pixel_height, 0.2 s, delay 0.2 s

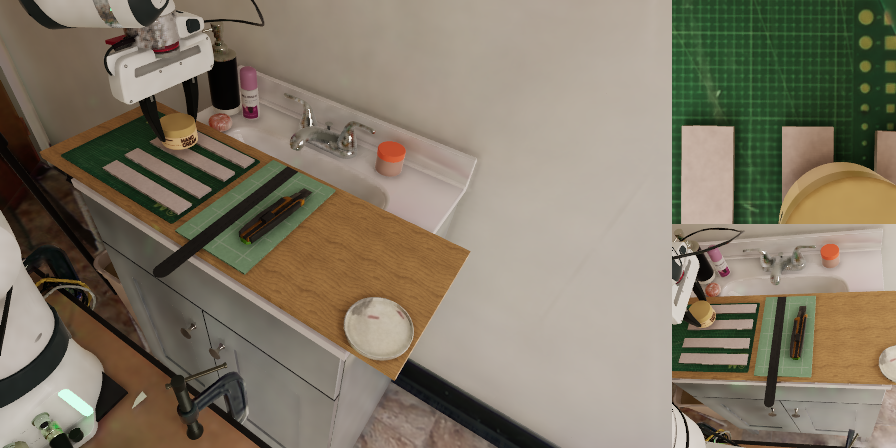R -276 467 733, 1 100 -2, 55 1 83, 69. Camera 533, 5 70 72, 100 -7 0

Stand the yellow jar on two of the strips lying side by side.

R179124062503500502486
